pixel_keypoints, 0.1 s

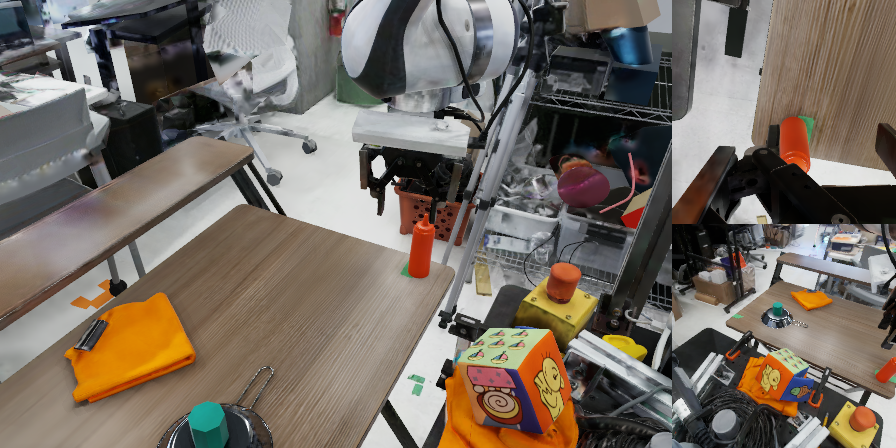R 102 -14 776, 0 84 55, -96 -16 24, 71. Camera 563, 0 -83 -55

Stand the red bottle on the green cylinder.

R594355550619472547556459546
